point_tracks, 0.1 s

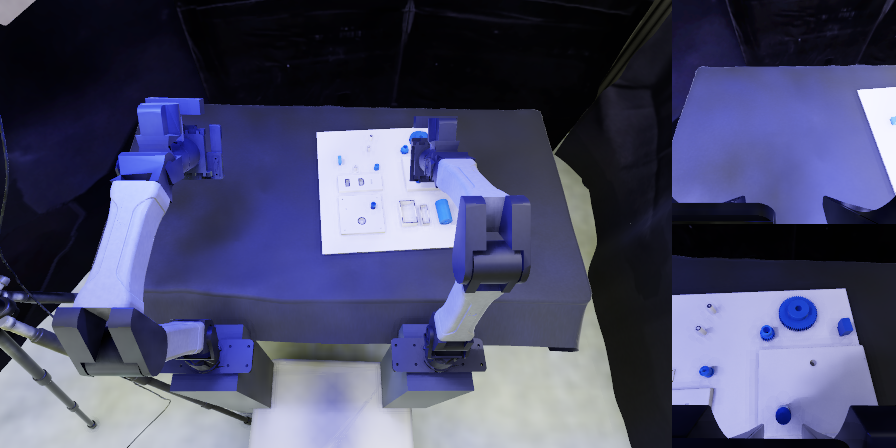R 218 -123 1026, 0 -23 97, 100 -1 0, 35. L -278 -118 844, 0 -34 94, 100 2 1, 73. Camera 917, 0 -47 -88
0: (433.6, 181.7, 0.909)
1: (411.4, 175.4, 1.025)
2: (433.3, 175.2, 1.026)
10: (181.1, 181.1, 0.731)
11: (224.4, 167.8, 0.844)
12: (179.2, 166.8, 0.843)

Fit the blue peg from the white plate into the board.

0: (434.0, 177.7, 0.906)
1: (411.7, 168.7, 1.021)
2: (433.9, 168.5, 1.021)
10: (181.1, 181.0, 0.731)
11: (224.4, 167.9, 0.844)
12: (179.2, 166.8, 0.843)
